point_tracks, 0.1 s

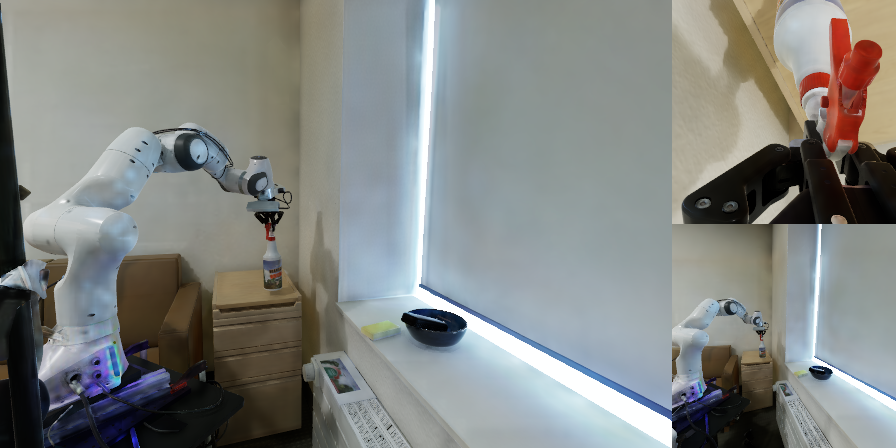R -297 20 1537, 4 84 54, -99 -1 10, 16. Camera 528, 2 -99 -12
0: (267.7, 205.7, 1.472)
1: (275.5, 228.4, 1.535)
2: (267.8, 228.3, 1.538)

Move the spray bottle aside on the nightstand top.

0: (270.0, 211.0, 1.488)
1: (275.6, 233.5, 1.550)
2: (271.3, 233.4, 1.552)
